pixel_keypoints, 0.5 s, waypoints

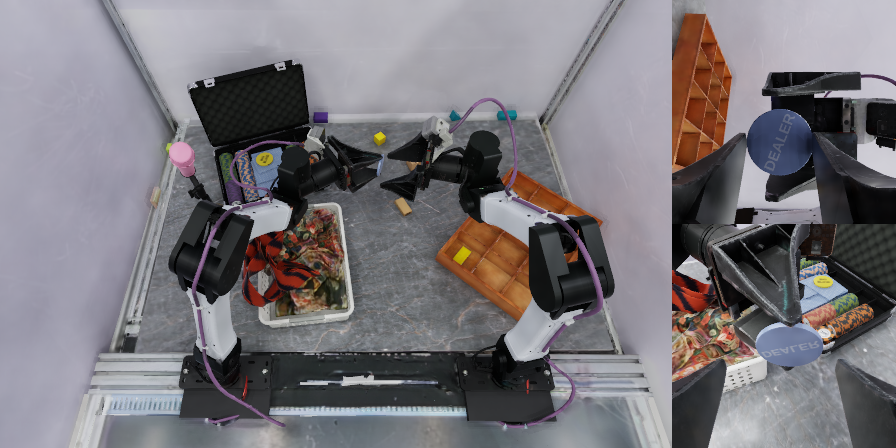R 118 -123 900, -97 -20 15, 25 -84 49, 81. L 85 -135 911, 86 -44 24, -1 -50 -86, 48. Camera 960, -2 -49 -87

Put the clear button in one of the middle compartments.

R599426500541434503550386499 L491444500539398505537422495
